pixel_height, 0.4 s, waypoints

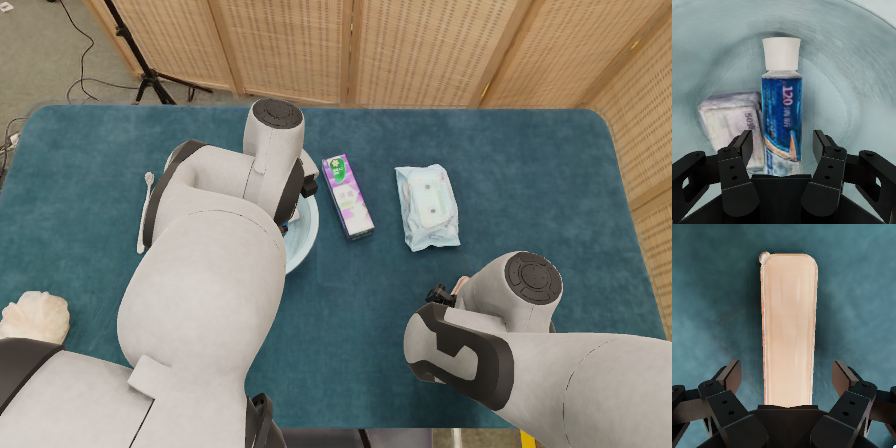R 238 827 127, -1 100 0, -83 -1 56, 80. L -144 807 312, -21 97 -13, 55 1 -84, 54. Camera 862, 1 93 36, 100 -1 0

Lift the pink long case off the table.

R453320028500500499500 L257217100499500500501
